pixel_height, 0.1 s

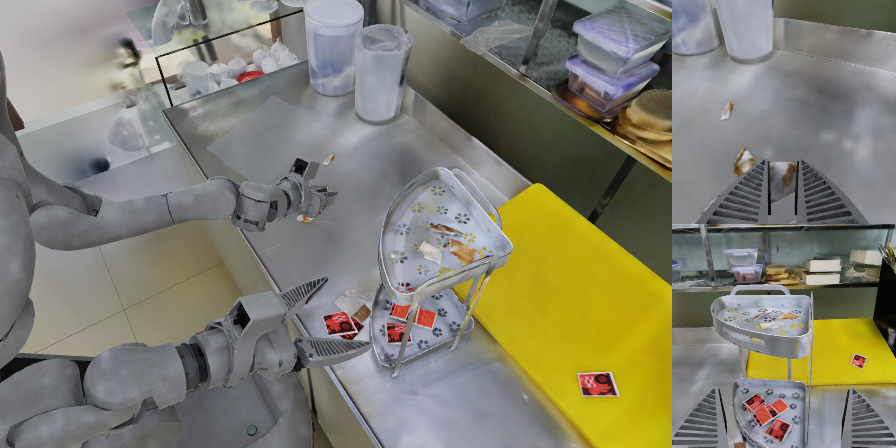R 12 665 359, 78 38 50, 53 3 -85, 119. L -18 888 823, 42 62 67, 85 -1 -53, 26. Camera 983, 0 78 63, 100 0 0

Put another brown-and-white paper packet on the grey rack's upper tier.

L332188148505530497496
